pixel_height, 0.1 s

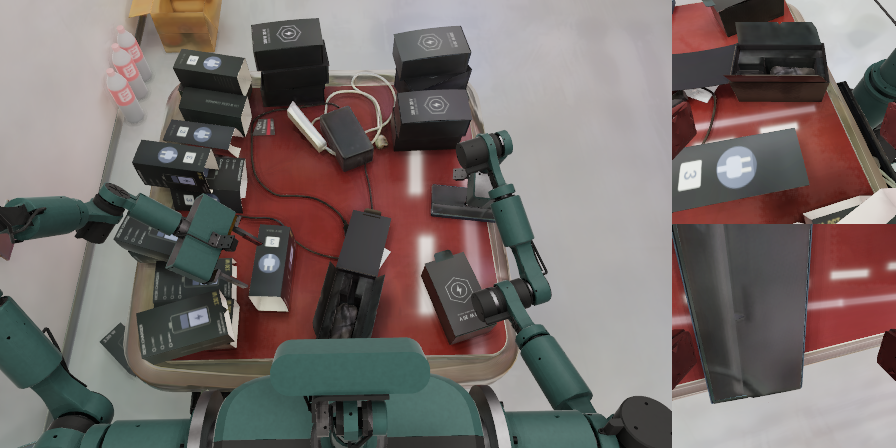R 329 1093 670, 2 97 25, 11 -25 96, 86. L -183 935 394, 74 64 -19, -25 0 -97, 86. Camera 1183, -1 89 46, 100 1 0

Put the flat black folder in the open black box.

R469185084500500500501 L249262247500500500501
